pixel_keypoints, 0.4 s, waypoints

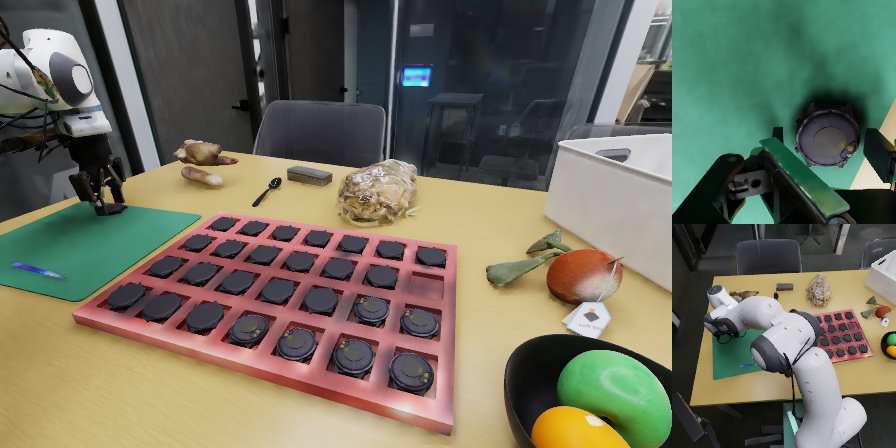R -514 -40 760, 3 89 45, -2 -45 89, 59. Camera 330, -2 -88 -47

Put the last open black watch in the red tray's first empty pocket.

R259397505268484511287464502
